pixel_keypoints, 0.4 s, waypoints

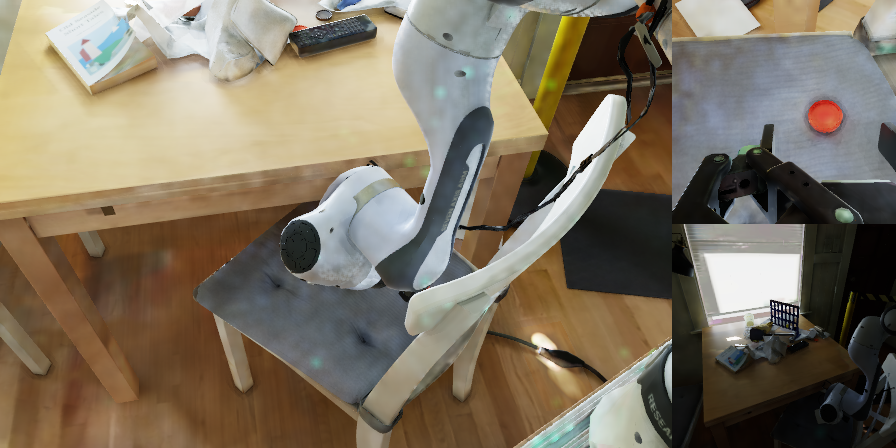R 123 86 1045, 50 17 85, 62 62 -48, 78. Camera 651, 0 -63 -77

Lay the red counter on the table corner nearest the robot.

R545570512559557508593608509
